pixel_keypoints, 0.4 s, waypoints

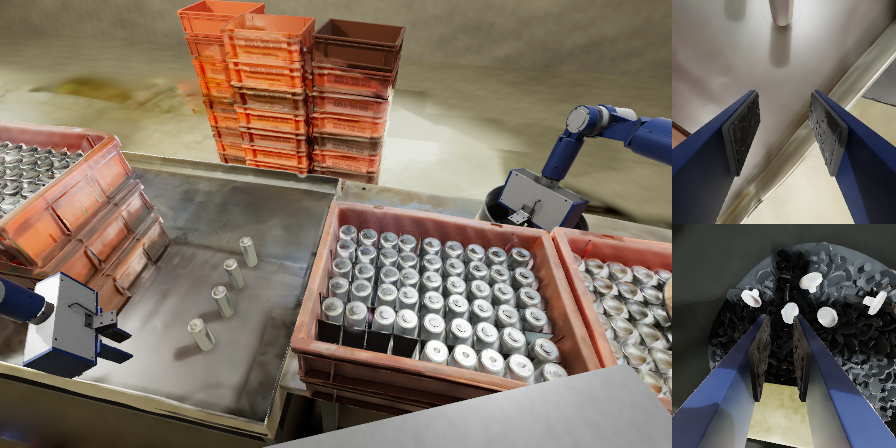R 422 58 761, -11 83 55, -40 -55 74, 16. L -424 244 633, 20 60 77, 45 64 -62, 37. Base. Head -12 46. Camera 721, 1 -70 -71

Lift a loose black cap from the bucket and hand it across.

R697471503679541506669531499 L237651501288701503287667497 B500500500 E500499
